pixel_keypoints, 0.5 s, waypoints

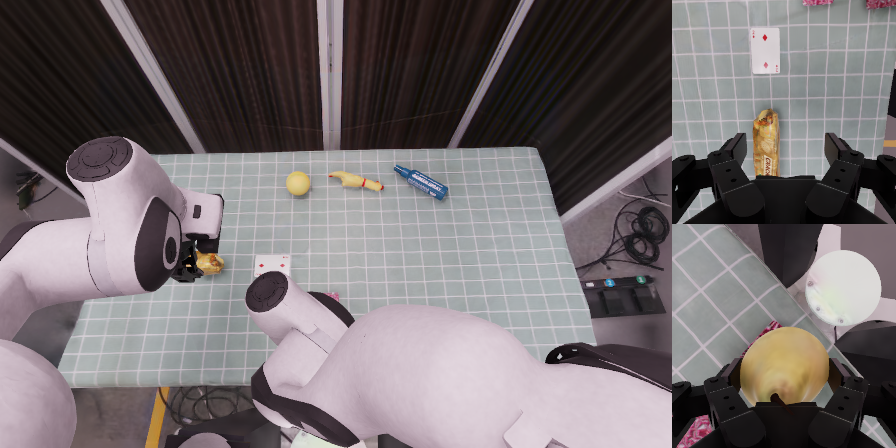R -41 281 810, 19 56 81, -65 68 -33, 72. L -259 55 711, 0 39 92, 0 92 -39, 70. Camera 894, 0 -39 -92

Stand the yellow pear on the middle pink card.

R467667500497666502465723497 L340507500361577499368510500
